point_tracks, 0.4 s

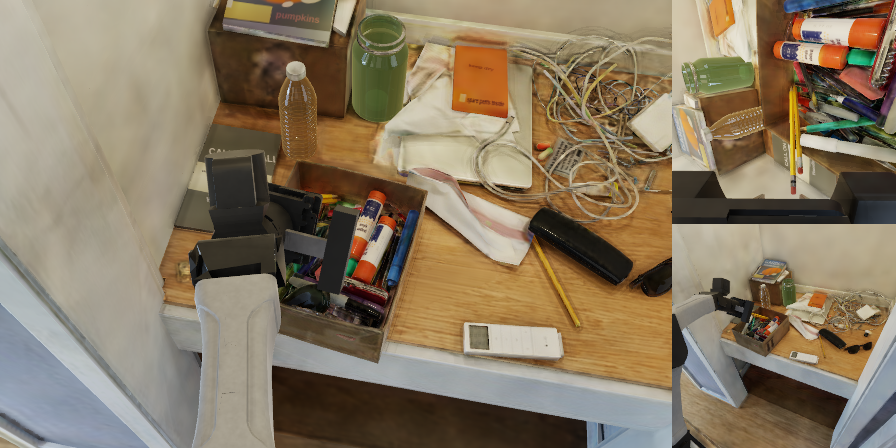R -103 -31 781, 18 -25 95, -20 94 28, 34. Camera 816, 0 -54 -84
0: (220.8, 223.4, 0.667)
1: (258.0, 179.3, 0.774)
2: (251.1, 219.8, 0.789)

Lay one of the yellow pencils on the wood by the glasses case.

0: (221.0, 226.7, 0.672)
1: (258.6, 183.6, 0.779)
2: (251.5, 223.7, 0.794)
